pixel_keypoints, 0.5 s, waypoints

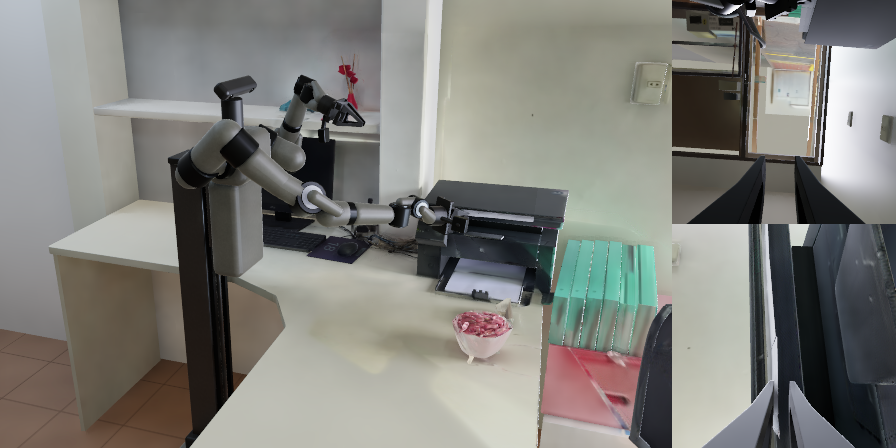R 387 -27 1965, 87 -3 49, -12 96 27, 9. L 72 -301 1949, 86 48 -19, 35 -28 89, 18. Camera 884, 0 -94 -34

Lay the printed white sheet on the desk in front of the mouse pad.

R593494473627488475625498474 L490323499526348497523351502
